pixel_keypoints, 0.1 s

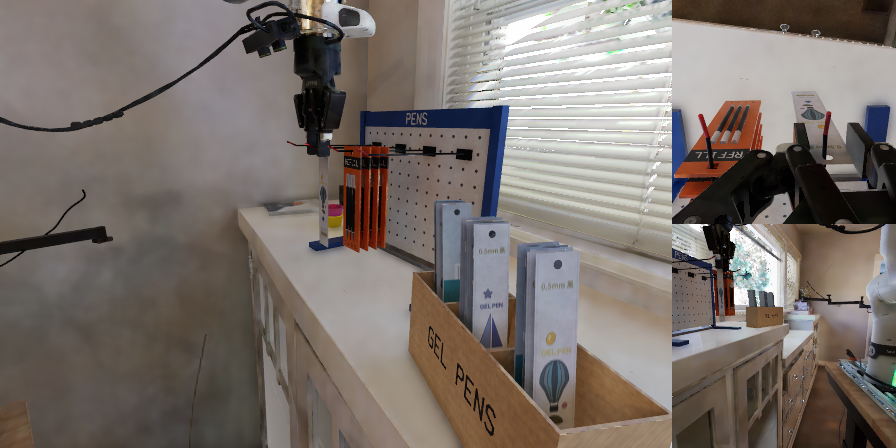R -30 -127 612, -1 96 28, -49 -24 83, 33. Camera 272, 0 -96 -27

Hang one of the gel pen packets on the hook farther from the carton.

R484275501490390509479388489
